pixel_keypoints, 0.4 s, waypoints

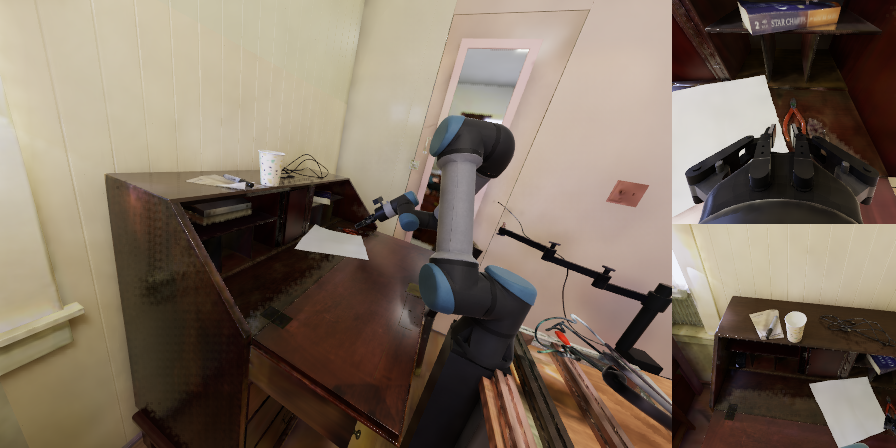R 121 3 1181, -78 41 47, 41 -23 88, 25. Camera 422, 17 -93 -32

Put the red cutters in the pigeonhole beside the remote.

R537491519516508519519504518
